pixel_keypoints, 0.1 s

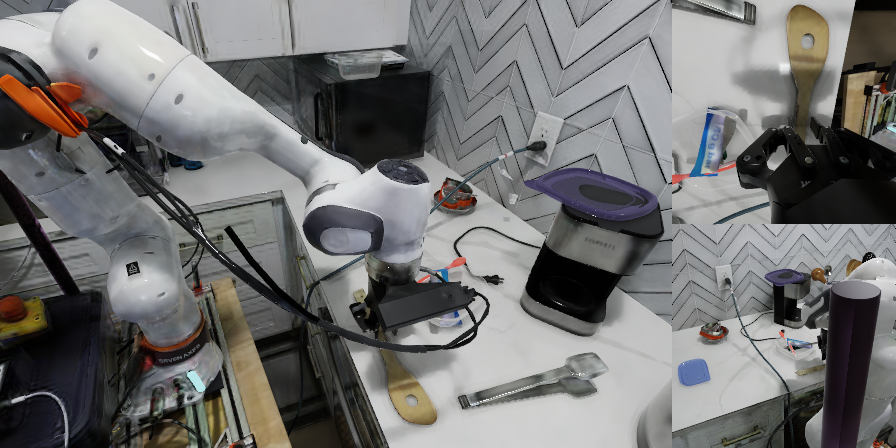R 93 207 640, 2 81 59, -95 20 -25, 38. Camera 578, -3 -81 -58

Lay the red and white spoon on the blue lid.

R559549444570615450537623461
